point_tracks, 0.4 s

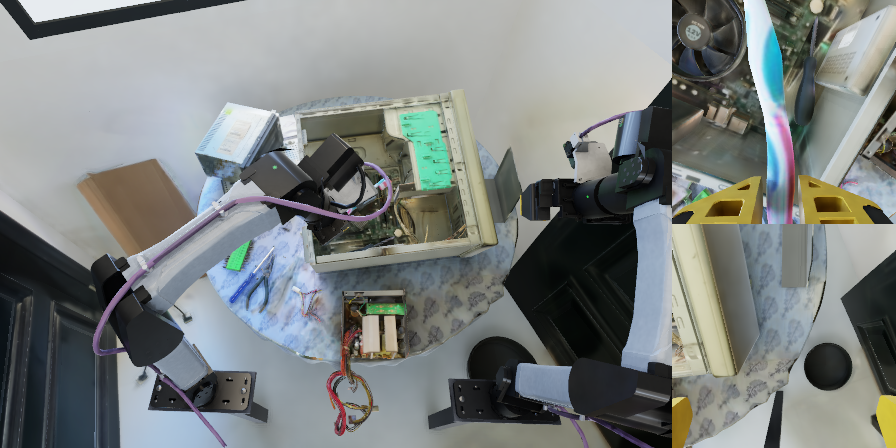R 389 -31 657, 0 7 100, 100 2 0, 93. L -4 -8 722, 24 17 95, 55 79 -28, 13. Camera 861, -1 -52 -85
0: (608.1, 196.5, 0.537)
1: (526.2, 205.8, 0.657)
2: (591.0, 206.9, 0.657)
10: (315.0, 206.7, 0.607)
11: (338.4, 226.9, 0.717)
12: (328.9, 213.2, 0.726)

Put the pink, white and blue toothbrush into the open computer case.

0: (608.2, 196.5, 0.537)
1: (526.2, 205.7, 0.657)
2: (591.0, 206.9, 0.657)
10: (333.9, 208.7, 0.679)
11: (348.6, 230.4, 0.788)
12: (345.7, 218.6, 0.796)
